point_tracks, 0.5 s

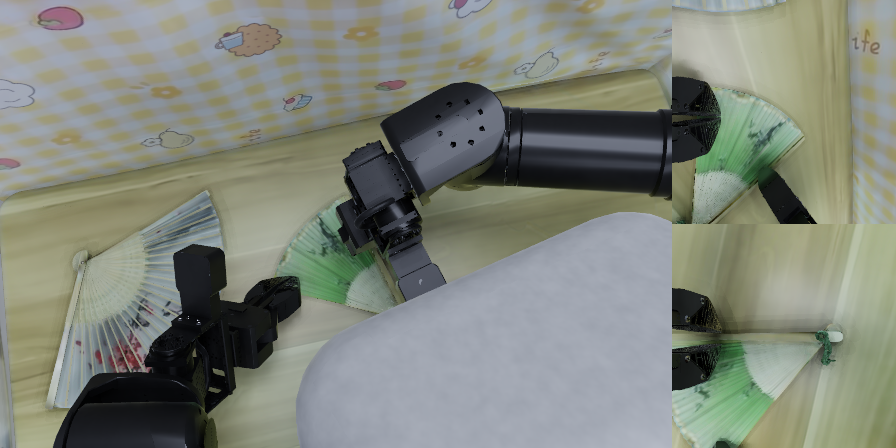R 46 24 885, 0 23 97, -90 42 -10, 10. L -59 80 878, 42 -35 83, 91 13 -40, 0. Camera 889, 0 -23 -97
0: (375.2, 221.0, 0.769)
1: (379.6, 237.2, 0.887)
2: (359.7, 246.6, 0.884)
10: (243.9, 326.2, 0.777)
11: (298.5, 284.3, 0.874)
12: (285.5, 281.8, 0.882)

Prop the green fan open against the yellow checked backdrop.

0: (405.1, 212.7, 0.772)
1: (403.0, 233.9, 0.889)
2: (388.5, 235.6, 0.888)
10: (244.5, 329.8, 0.782)
11: (298.6, 288.9, 0.879)
12: (285.6, 286.6, 0.887)
